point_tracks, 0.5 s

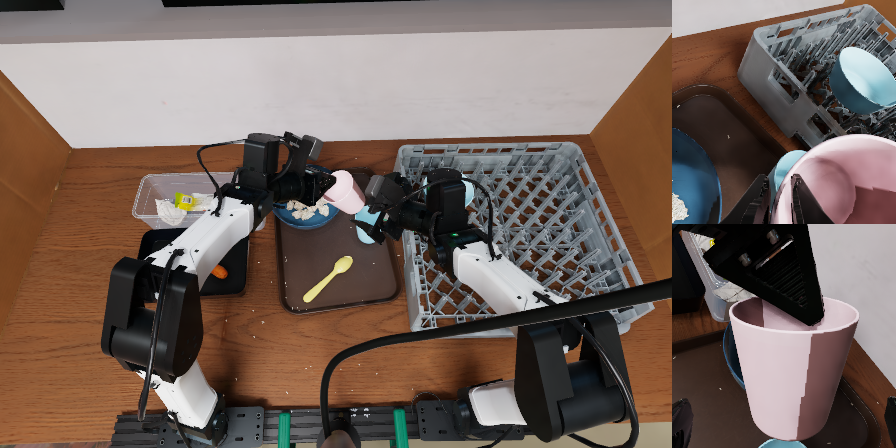R 61 -46 751, -76 -28 59, 43 -89 14, 91. L -13 -95 782, 75 -19 64, 66 33 -68, 10. Camera 849, -1 -50 -87
0: (416.9, 217.3, 0.680)
1: (354.0, 225.7, 0.743)
2: (376.6, 178.4, 0.758)
10: (283.2, 186.7, 0.705)
11: (334.4, 181.8, 0.771)
12: (325.5, 178.4, 0.792)

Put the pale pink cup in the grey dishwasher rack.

0: (401.6, 212.3, 0.707)
1: (342.7, 221.2, 0.772)
2: (365.3, 176.2, 0.789)
10: (283.2, 186.7, 0.705)
11: (332.9, 181.2, 0.775)
12: (326.9, 178.9, 0.788)
